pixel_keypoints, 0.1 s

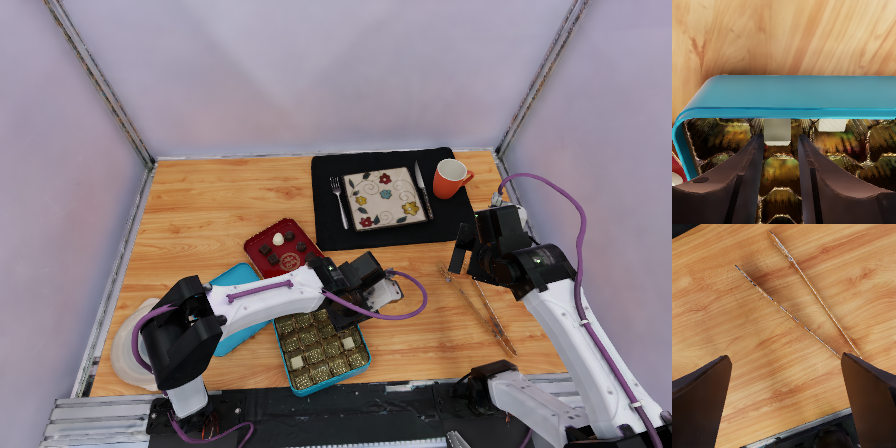R 304 95 767, 20 -3 98, 95 24 -19, 84. L 20 221 830, 28 44 85, 35 78 -52, 26. Camera 874, 1 -55 -83

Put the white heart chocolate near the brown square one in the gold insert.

R654581500 L489605468509636475503613471
